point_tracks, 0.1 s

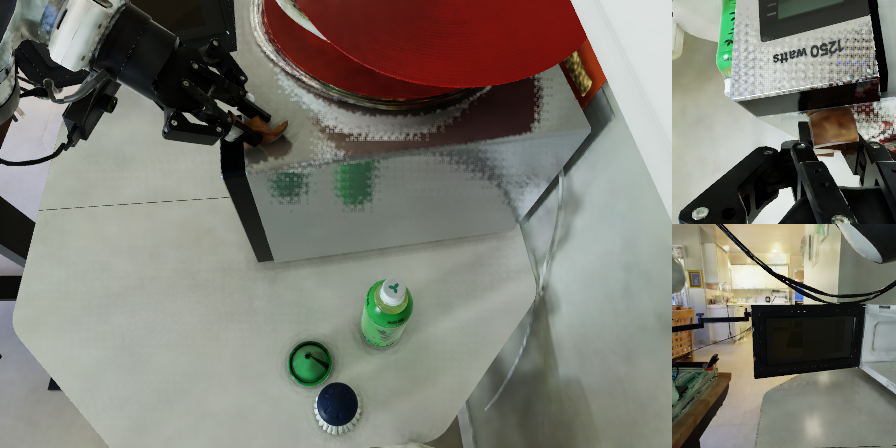R -96 -116 532, 77 45 45, 25 -86 44, 24. Camera 743, 0 -45 -89
0: (158.6, 65.0, 0.478)
1: (248.8, 140.9, 0.522)
2: (260.9, 112.3, 0.541)

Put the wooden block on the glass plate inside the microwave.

0: (156.5, 64.4, 0.478)
1: (250.3, 132.5, 0.527)
2: (255.9, 119.5, 0.536)
